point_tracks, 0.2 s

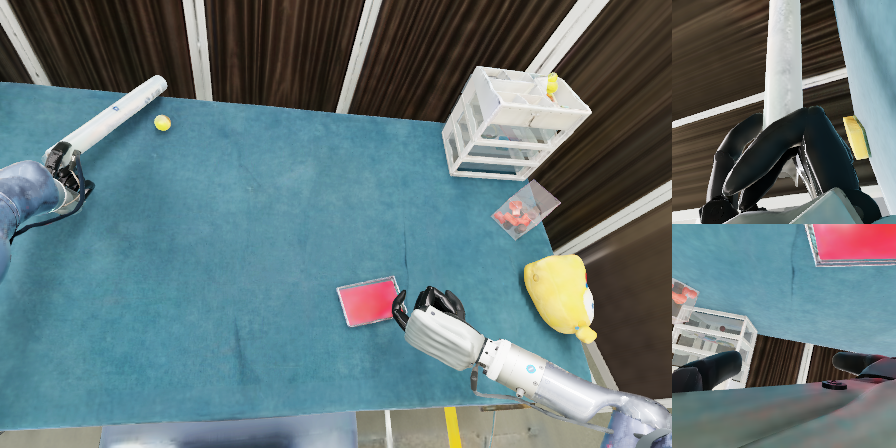R 152 118 658, 7 -36 93, -100 -3 6, 64, tips -9 90 122, -20 142 139, -23 80 86, -37 79 75, -49 78 59. L -494 -132 724, -30 -91 28, -54 40 74, 35, tips 25 91 113, 45 123 134, 40 80 83, 47 80 63, 64 78 55. Camera 753, 19 -47 -86
0: (439.9, 341.0, 0.547)
1: (453.0, 296.1, 0.655)
2: (402.1, 293.8, 0.661)
3: (-0.009, 0.090, 0.122)
4: (-0.020, 0.142, 0.139)
5: (-0.023, 0.080, 0.086)
6: (-0.037, 0.079, 0.075)
7: (-0.049, 0.078, 0.059)
10: (74.1, 211.2, 0.691)
11: (65.8, 159.7, 0.744)
12: (66.8, 143.7, 0.704)
13: (0.025, 0.091, 0.113)
14: (0.045, 0.123, 0.134)
15: (0.040, 0.080, 0.083)
16: (0.047, 0.080, 0.063)
17: (0.064, 0.078, 0.055)

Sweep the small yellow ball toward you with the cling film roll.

0: (440.0, 341.1, 0.547)
1: (454.8, 296.3, 0.655)
2: (400.7, 293.8, 0.661)
4: (-0.020, 0.141, 0.139)
10: (83.9, 220.1, 0.712)
11: (75.1, 165.1, 0.752)
12: (75.7, 159.6, 0.737)
